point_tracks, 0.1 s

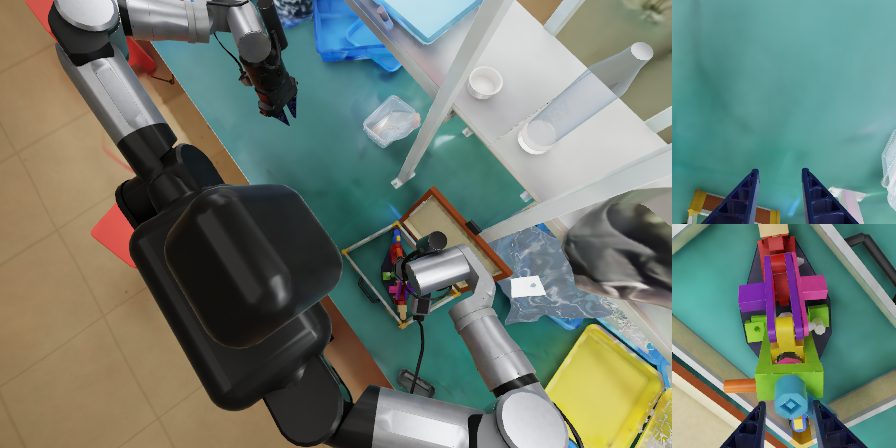R 202 129 868, 1 23 97, -100 -7 3, 30. L -131 -300 897, 14 32 94, 58 -79 19, 28. Camera 1044, 0 -23 -97
0: (419.9, 266.4, 0.751)
1: (418.3, 271.3, 0.867)
2: (399.9, 270.0, 0.869)
10: (276.6, 88.3, 0.784)
11: (295.2, 112.6, 0.901)
12: (284.9, 125.1, 0.892)

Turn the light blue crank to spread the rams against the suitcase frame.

0: (419.0, 266.7, 0.756)
1: (417.3, 271.5, 0.872)
2: (399.3, 270.2, 0.874)
10: (276.7, 88.3, 0.784)
11: (295.4, 112.6, 0.901)
12: (284.9, 125.2, 0.892)
